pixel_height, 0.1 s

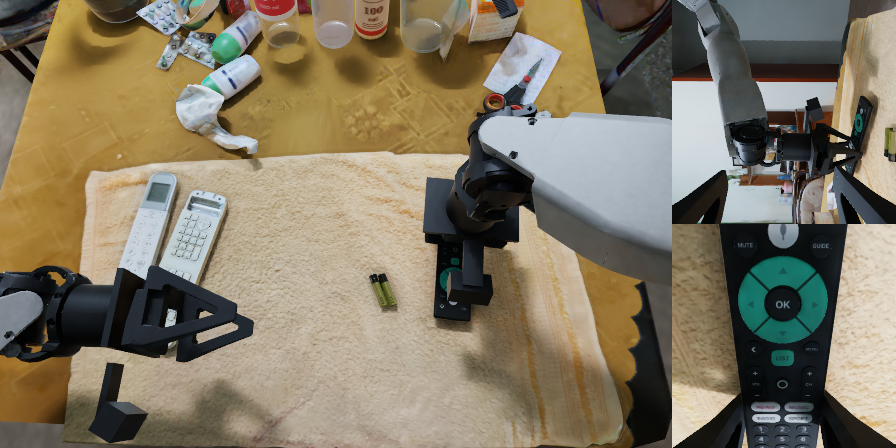R 129 563 200, 1 100 3, -99 0 13, 44. L -114 419 68, 100 0 -4, 0 100 -1, 65. Camera 584, -4 93 36, 100 5 0

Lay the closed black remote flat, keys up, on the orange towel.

R455234018501500500493 L230314170501499500501
